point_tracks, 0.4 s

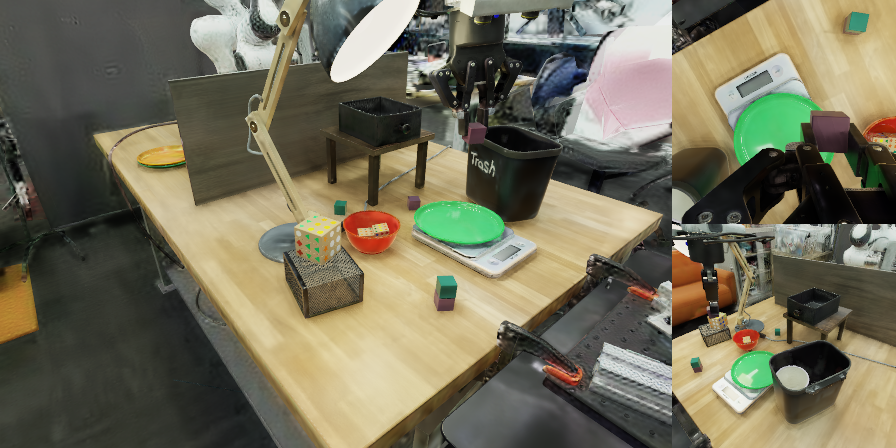R 213 -153 619, 10 92 38, -98 15 -11, 26. Camera 434, -2 -87 -49
0: (476.1, 40.8, 0.573)
1: (487.5, 123.5, 0.621)
2: (459.4, 127.3, 0.616)

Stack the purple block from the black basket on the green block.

0: (494.4, 78.6, 0.529)
1: (491.5, 165.7, 0.580)
2: (478.2, 166.7, 0.578)
